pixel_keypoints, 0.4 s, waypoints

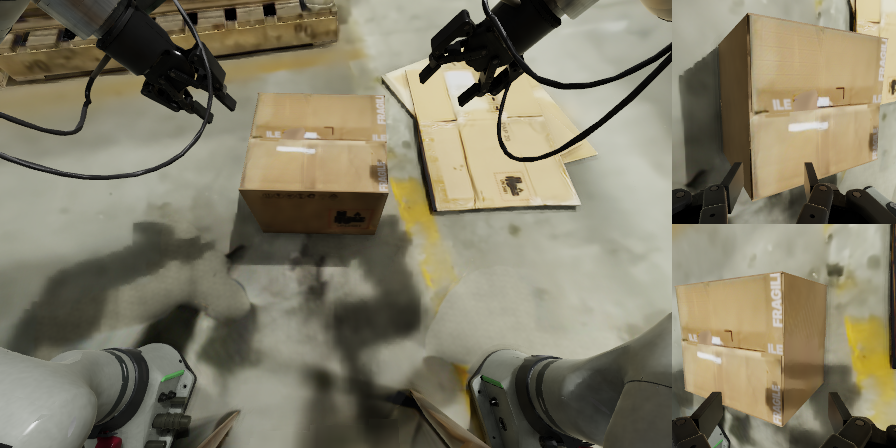R 179 -227 498, -50 34 80, 87 23 45, 88. L -203 -198 503, 50 36 79, 87 -18 -46, 55. Camera 709, 1 -41 -91

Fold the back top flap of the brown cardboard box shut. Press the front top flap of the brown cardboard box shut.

R670214500579282500624323500 L268231456370304447329339480
